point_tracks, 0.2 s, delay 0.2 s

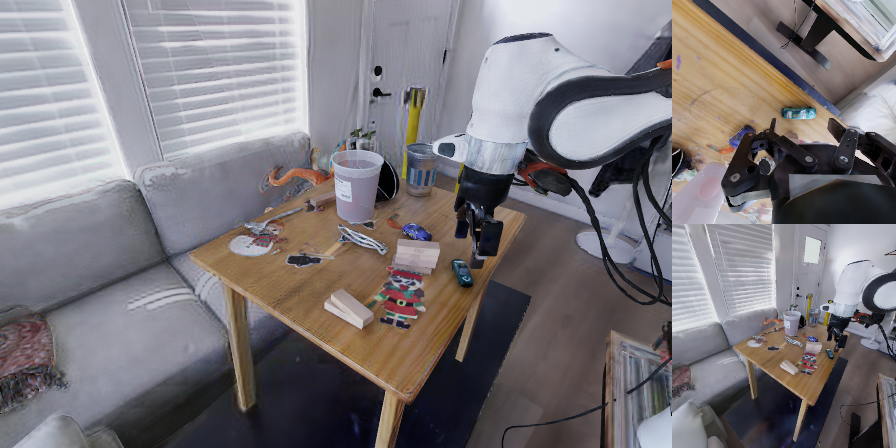R 238 51 636, -1 84 54, -2 54 -84, 88. Camera 433, 1 -85 -53
0: (482.4, 193.1, 0.572)
1: (459.0, 235.4, 0.682)
2: (476.8, 271.5, 0.591)

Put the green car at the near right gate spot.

0: (479.9, 201.7, 0.579)
1: (457.0, 242.3, 0.688)
2: (474.4, 279.0, 0.597)
